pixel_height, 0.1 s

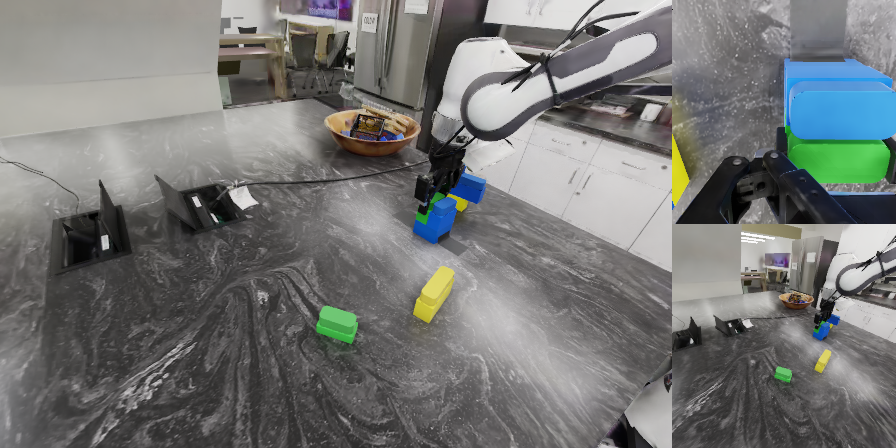R 241 393 645, -3 100 2, -77 -1 -64, 63. Camera 464, 2 57 82, 100 -4 0

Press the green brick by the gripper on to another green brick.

R432206071500500500467
